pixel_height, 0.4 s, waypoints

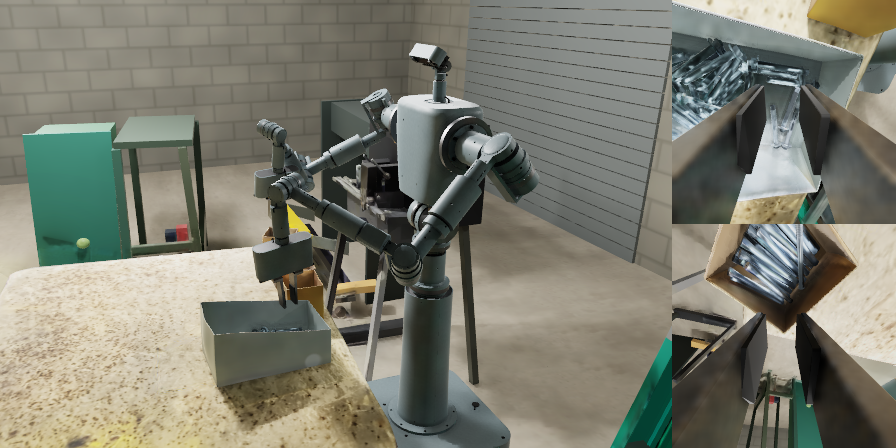R -215 715 2060, -11 96 24, -85 3 -52, 22. L -126 753 1475, 5 99 10, 85 -10 51, 25. Camera 887, 0 34 94, 100 0 0

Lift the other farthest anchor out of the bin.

R275215169501499500501 L292310127498498499499
